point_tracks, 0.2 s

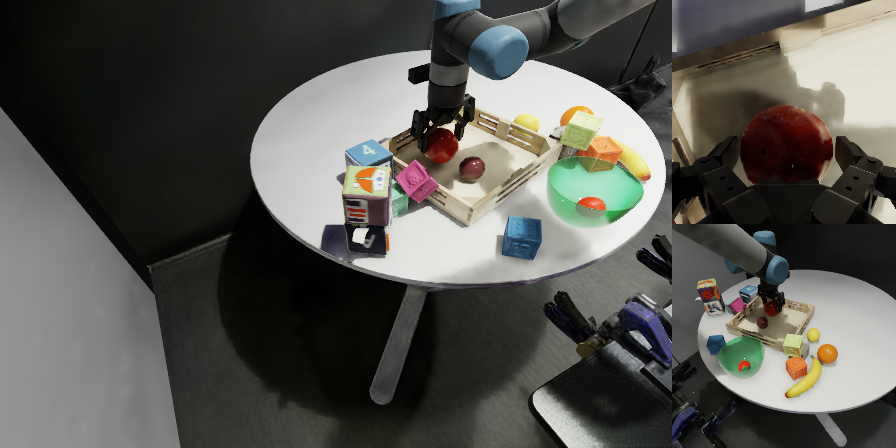R 239 -185 854, 10 69 72, 92 -34 20, 85. Camera 561, -10 -69 -72
0: (446.1, 94.0, 0.768)
1: (420.3, 150.0, 0.844)
2: (459.9, 136.4, 0.864)

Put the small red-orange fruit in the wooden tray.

0: (447.6, 85.9, 0.754)
1: (421.4, 143.6, 0.830)
2: (461.6, 129.8, 0.851)
